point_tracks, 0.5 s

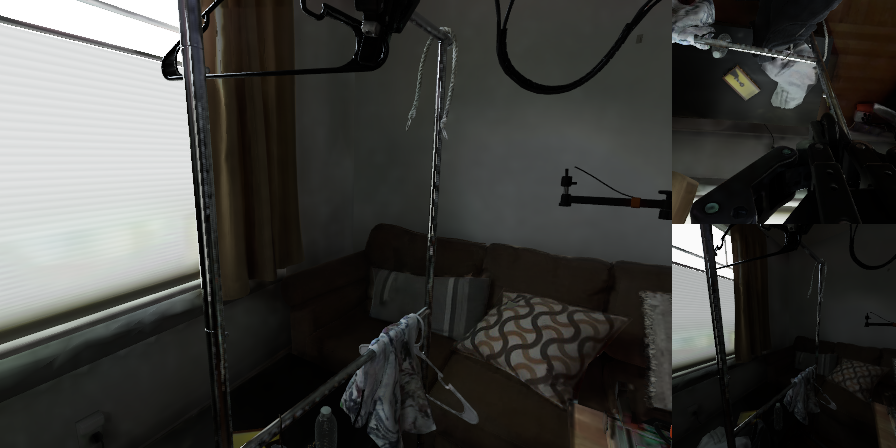R 41 -192 366, -22 92 32, -51 16 -84, 6. Camera 861, 0 -98 -19
0: (403.0, -76.5, 0.328)
1: (376.9, 56.2, 0.377)
2: (367.2, 49.8, 0.355)

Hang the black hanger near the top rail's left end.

0: (404.5, -75.0, 0.328)
1: (376.7, 56.8, 0.375)
2: (369.3, 51.9, 0.358)
